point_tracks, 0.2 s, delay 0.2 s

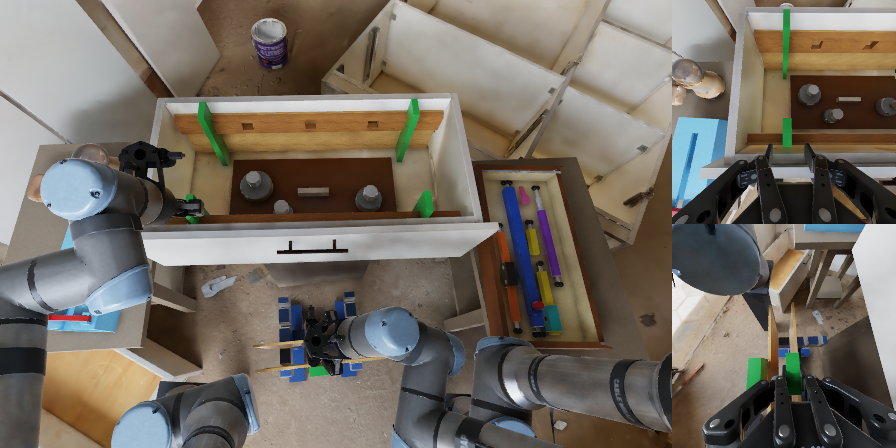R -40 281 802, -44 36 82, -10 -93 36, 21. L -323 -26 724, -3 6 100, 100 -2 3, 52. Camera 1476, 2 -37 -93
0: (342.0, 340.1, 0.703)
1: (319.3, 354.1, 0.794)
2: (318.0, 335.3, 0.809)
10: (154.3, 205.3, 0.604)
11: (200.0, 211.4, 0.725)
12: (165.3, 212.1, 0.723)

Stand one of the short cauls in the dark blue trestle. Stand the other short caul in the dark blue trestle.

0: (342.0, 340.1, 0.705)
1: (319.0, 349.2, 0.800)
2: (318.4, 340.1, 0.807)
10: (154.3, 205.3, 0.604)
11: (200.0, 211.3, 0.725)
12: (165.3, 212.1, 0.723)
